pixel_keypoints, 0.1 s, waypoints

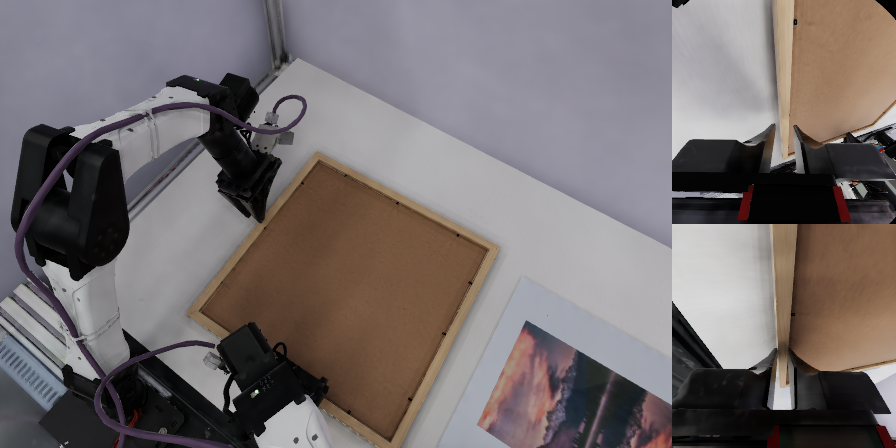R -39 274 684, 2 25 97, 53 -83 20, 17. L -152 -25 804, 32 53 79, 79 30 -53, 31. Camera 756, 0 -45 -89

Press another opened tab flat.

R473787525476785519483768516 L386421504431486502410474505
